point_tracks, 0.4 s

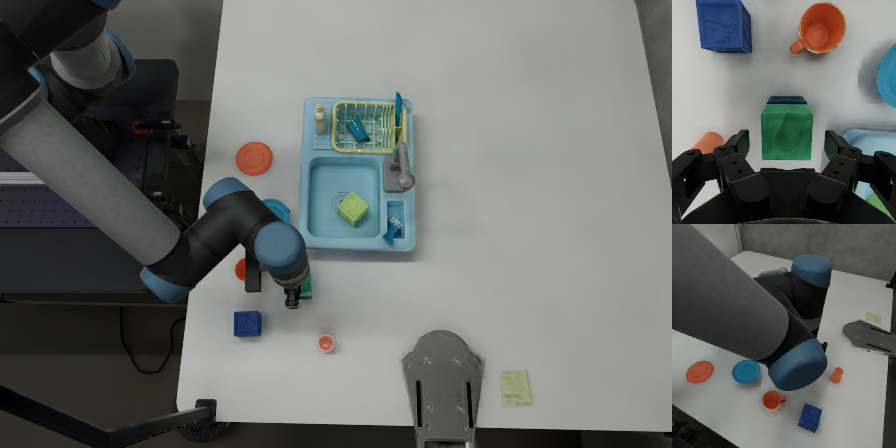R -89 118 974, -1 29 96, -5 -96 29, 72. Camera 1095, 0 -29 -96
0: (289.7, 267.8, 0.859)
1: (295.3, 300.4, 0.960)
2: (294.2, 258.1, 0.987)

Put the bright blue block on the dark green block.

0: (276.6, 272.7, 0.823)
1: (284.0, 306.3, 0.924)
2: (283.2, 262.1, 0.951)
